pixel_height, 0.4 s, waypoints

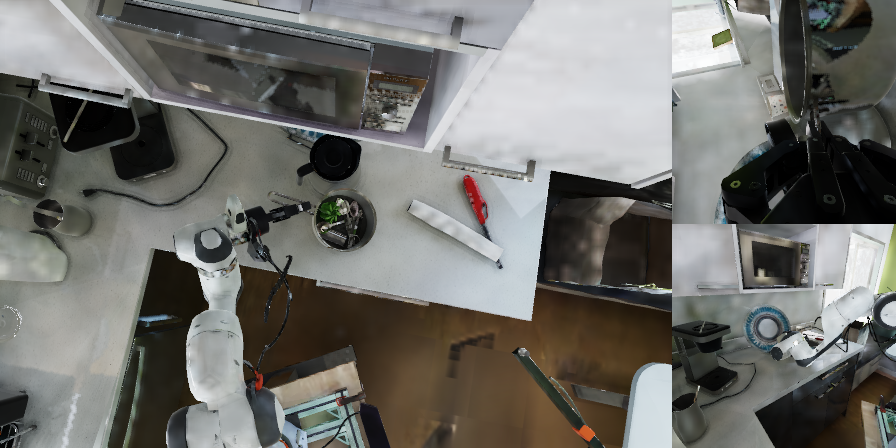R -75 1325 229, 90 27 34, -31 95 8, 5. Camera 1467, 0 99 14, 100 0 0

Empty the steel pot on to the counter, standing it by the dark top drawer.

R320214200510486544495
